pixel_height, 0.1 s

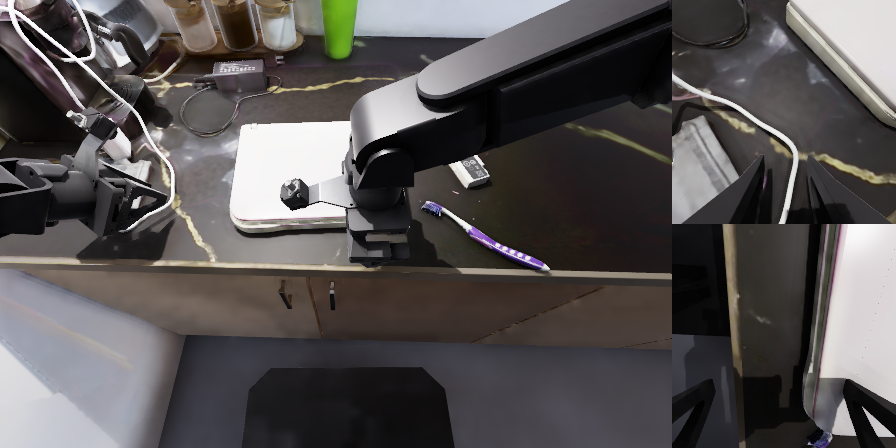R 42 364 205, 0 100 0, -5 0 100, 100. L -280 361 264, 36 75 56, 83 1 -55, 34. Base. Camera 407, -1 86 50, 100 1 0

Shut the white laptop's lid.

R369230039500502500500 L152198038499500501501 B500500500
